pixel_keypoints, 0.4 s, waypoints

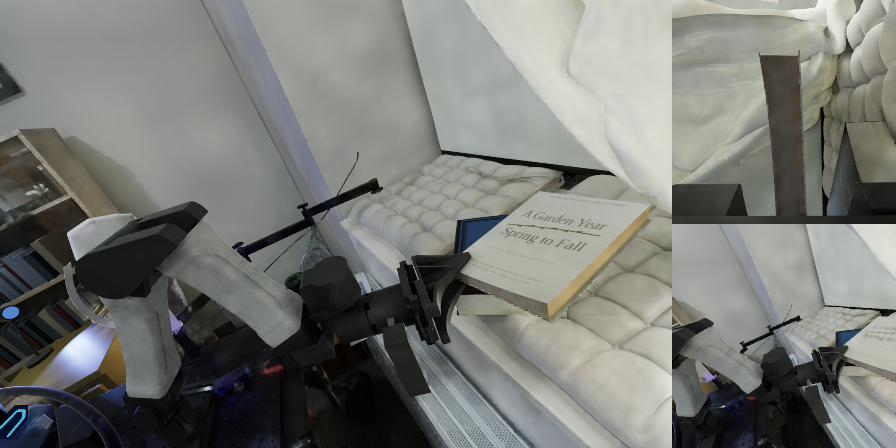R 182 56 424, 92 -34 -20, 40 82 42, 19. Camera 457, -39 -82 -42

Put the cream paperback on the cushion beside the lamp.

R584665335683628322685646308
